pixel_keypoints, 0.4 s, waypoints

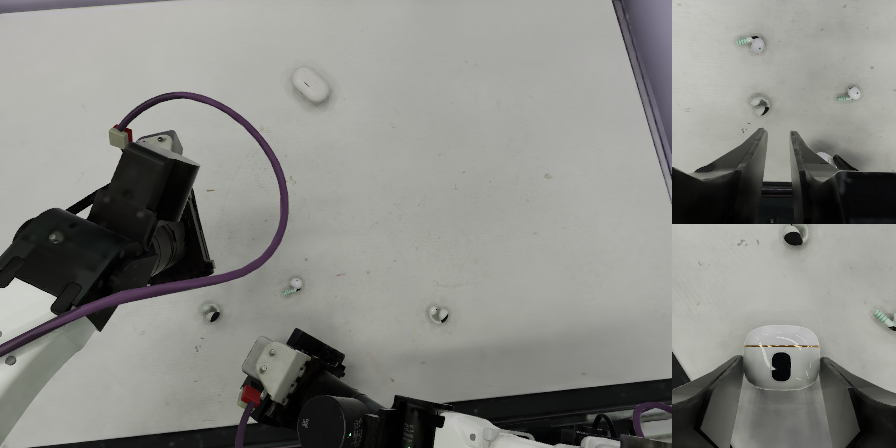R -75 189 697, -73 -27 62, 48 -85 20, 53. L -172 41 638, -1 -10 100, 97 -23 -2, 16. Camera 771, 0 -27 -96

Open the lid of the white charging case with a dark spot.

R499796473440690476461667459 L350581481395580484369590483
